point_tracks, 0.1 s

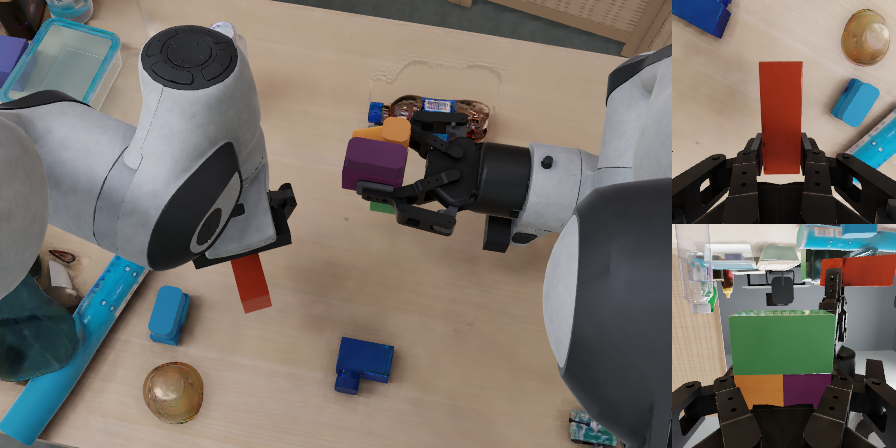R 41 -66 795, -98 -16 7, -17 88 -43, 59. L -107 19 842, 0 43 90, -96 26 -13, 30. Camera 897, 0 -43 -90
0: (489.4, 178.6, 0.786)
1: (380.8, 130.0, 0.812)
2: (369.4, 193.5, 0.778)
10: (226.5, 190.4, 0.733)
11: (218.3, 246.9, 0.838)
12: (261.7, 235.3, 0.845)

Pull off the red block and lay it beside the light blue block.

0: (489.4, 178.5, 0.786)
1: (378.0, 145.3, 0.803)
2: (372.4, 177.3, 0.786)
10: (215.2, 213.6, 0.734)
11: (221.5, 260.0, 0.843)
12: (239.4, 262.0, 0.842)
